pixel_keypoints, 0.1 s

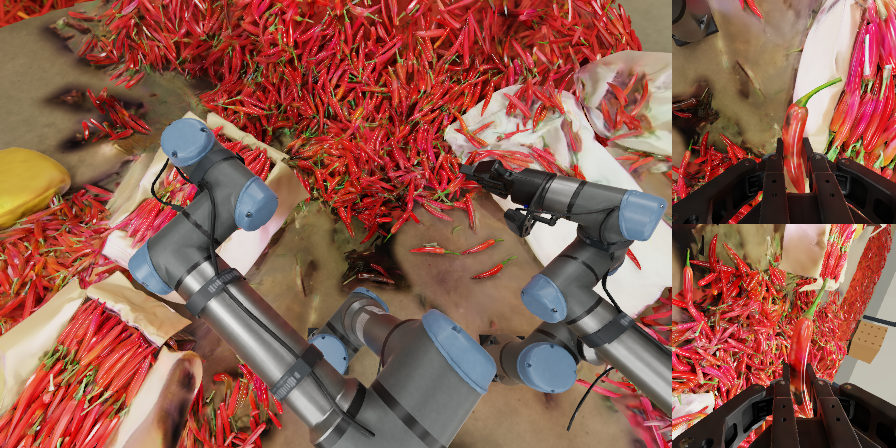R 304 -120 690, -62 -35 70, -59 -38 -71, 18. L -219 -31 742, 2 31 95, -93 -33 13, 20. Camera 1050, -2 -31 -95

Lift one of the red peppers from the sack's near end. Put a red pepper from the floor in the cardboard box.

R652452529601429495599421495 L363451522378477518390483519
